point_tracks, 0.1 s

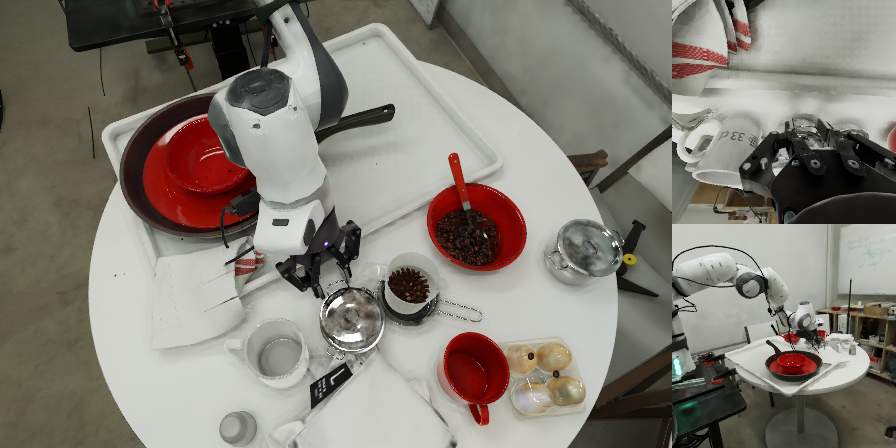R -6 95 680, 21 70 68, 84 -49 24, 44. Camera 688, 1 -46 -89
0: (313.5, 232.1, 0.598)
1: (315.1, 295.0, 0.672)
2: (349.0, 273.8, 0.688)

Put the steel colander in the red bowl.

0: (317.2, 235.0, 0.598)
1: (313.9, 297.1, 0.673)
2: (349.8, 278.6, 0.687)
